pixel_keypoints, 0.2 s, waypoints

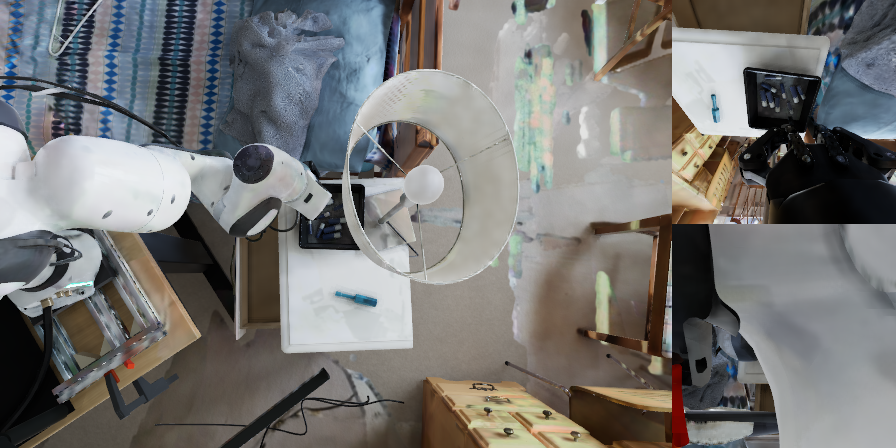R -36 -66 1023, 29 10 95, -8 -99 13, 30. Camera 1230, 0 -11 -99

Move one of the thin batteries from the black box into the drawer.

R472449501490474502489448500
